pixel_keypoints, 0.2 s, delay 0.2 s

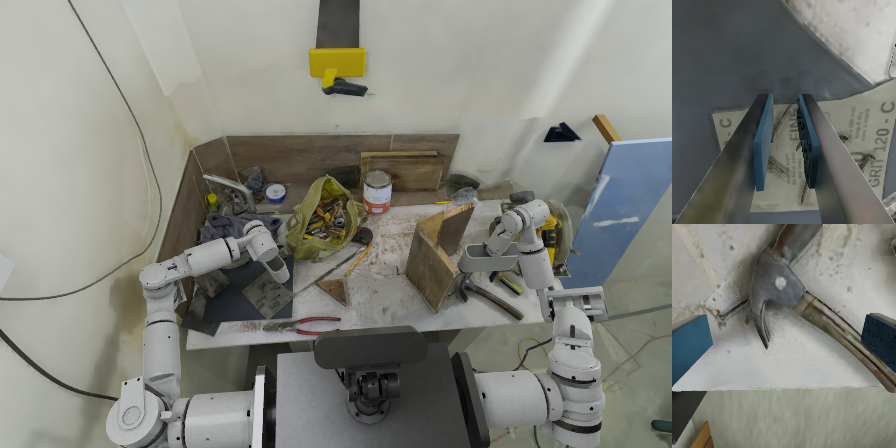R 456 179 1214, 1 58 81, 100 -5 2, 94. L -202 179 1288, 7 52 85, 65 63 -44, 15. Camera 1203, -2 -56 -83

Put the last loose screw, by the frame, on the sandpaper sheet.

L442551454456587451442564466
